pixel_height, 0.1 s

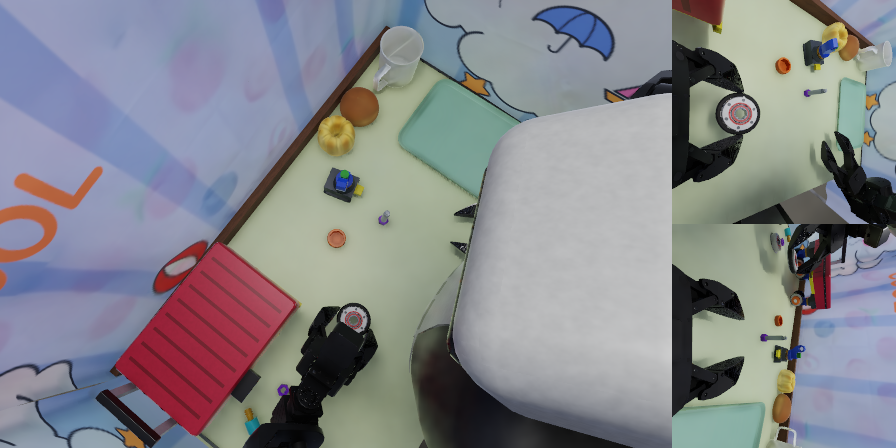R 258 816 161, -94 27 18, 19 0 98, 59. L 35 783 -30, 38 78 50, 82 -3 -56, 67. Camera 871, 0 98 21, 100 0 0

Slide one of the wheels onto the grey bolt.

R455229055500500500501 L354307135509511493485
